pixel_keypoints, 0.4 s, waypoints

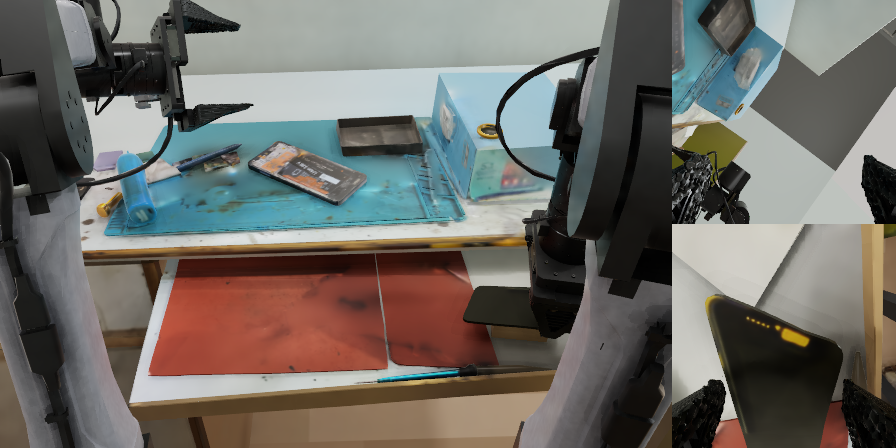R 233 87 617, 3 75 66, -20 65 -73, 73. L -122 -190 682, 89 -14 44, -12 -99 -7, 93. Camera 522, -2 -76 -65

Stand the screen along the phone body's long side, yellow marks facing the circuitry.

R736500510706586498712665514 L297270500394193500406340500
